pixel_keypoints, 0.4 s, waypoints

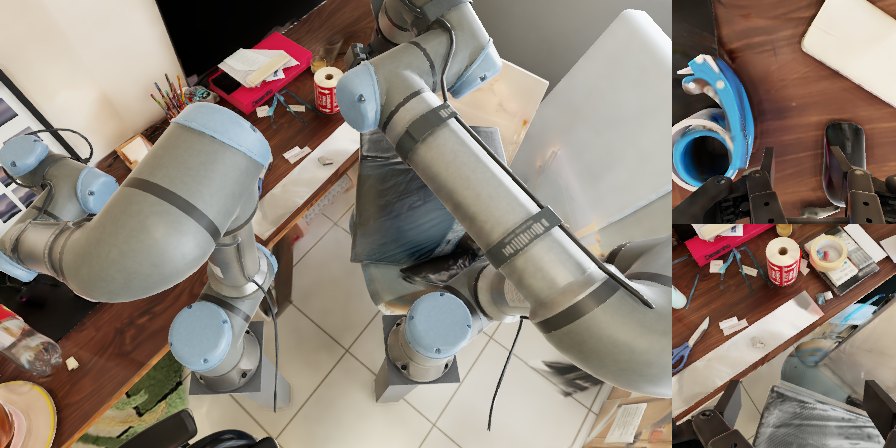R 85 -309 793, -11 3 99, 96 -24 11, 88. L -546 26 968, 1 48 88, 74 -59 32, 44. Camera 971, -1 -48 -87

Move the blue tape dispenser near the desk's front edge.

R557225500 L224517468269537473241566469
